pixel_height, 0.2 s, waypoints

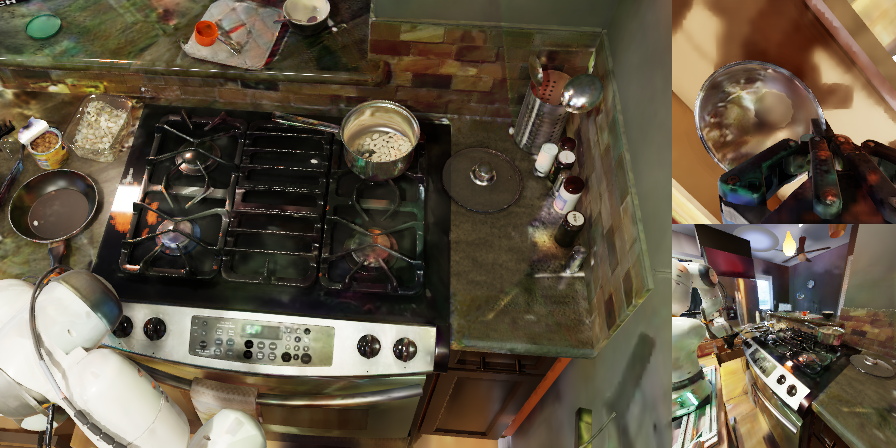R -667 1461 505, -11 98 16, 65 20 -74, 4. Camera 1551, -1 85 53, 100 1 0

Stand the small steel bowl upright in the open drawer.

R039388073499500502496
